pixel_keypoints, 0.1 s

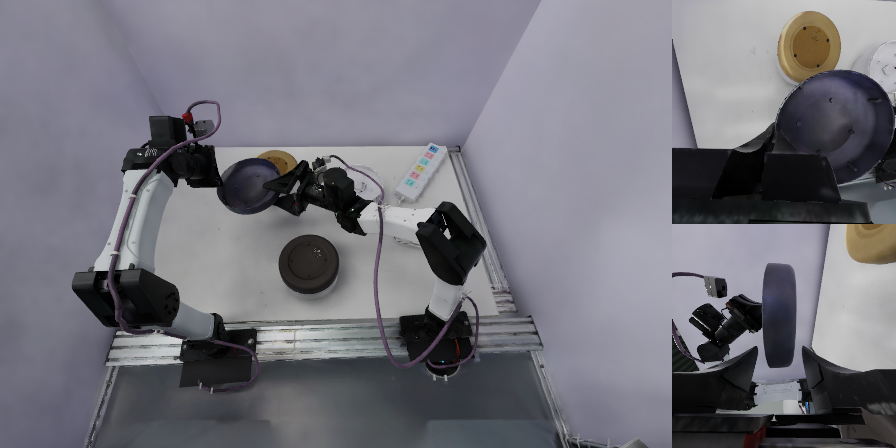R -167 -84 755, -91 -32 26, 8 49 87, 71. L -319 -117 770, 11 -17 98, 99 0 -12, 3. Camera 857, 2 -51 -86

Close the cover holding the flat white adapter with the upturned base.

R478473500433438505442466496 L357437500387436501381436499
